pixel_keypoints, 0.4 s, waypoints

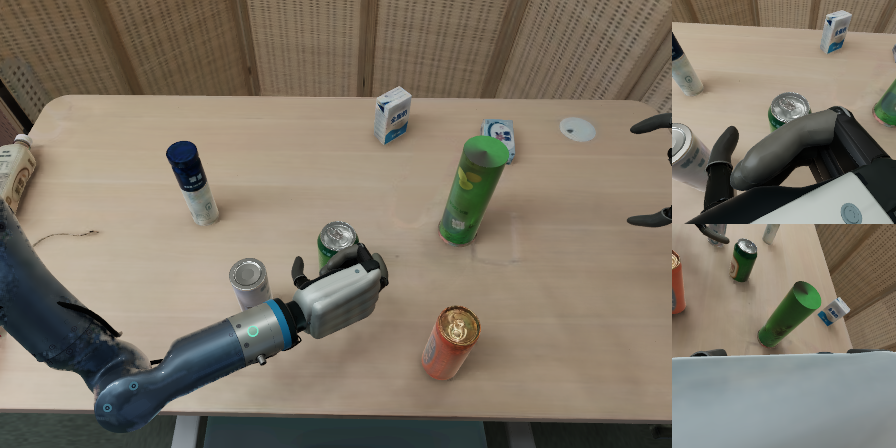R 372 -59 574, -71 2 70, 12 -98 15, 104, tips -23 66 135, -33 160 136, -38 86 86, -49 82 73, -63 83 57. L 0 50 648, -7 -35 93, 100 -7 5, 95, tips -1 69 137, 7 157 140, 18 81 83, 34 79 73, 50 85 61. Camera 704, 0 -58 -81

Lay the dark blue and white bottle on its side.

L452646451500560454410569455t500501500i500499500
